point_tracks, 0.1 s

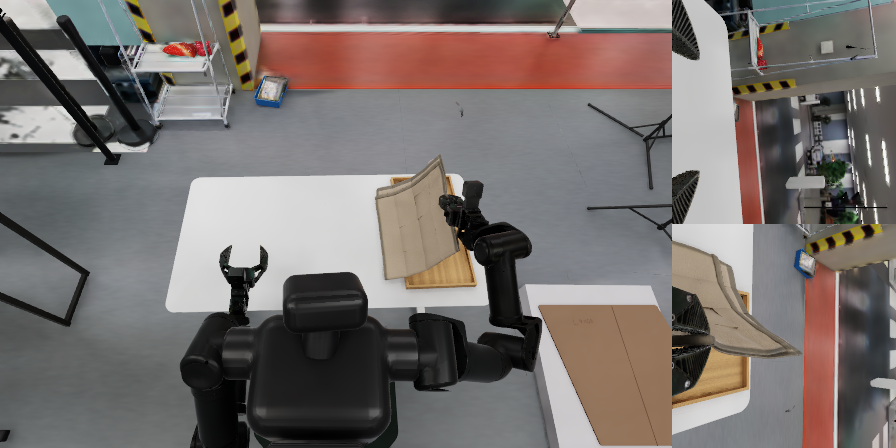R 377 -90 1228, -4 -46 89, 100 -2 4, 9. L -310 61 1248, -5 -81 58, 99 2 11, 93. Camera 1280, 1 -49 -87
0: (458.7, 212.7, 1.122)
1: (442.3, 197.6, 1.228)
2: (450.8, 197.4, 1.229)
10: (243.0, 272.5, 1.177)
11: (263.2, 241.9, 1.254)
12: (229.8, 241.5, 1.242)

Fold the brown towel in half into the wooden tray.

0: (471.0, 212.5, 1.122)
1: (455.4, 197.3, 1.229)
2: (461.2, 197.2, 1.229)
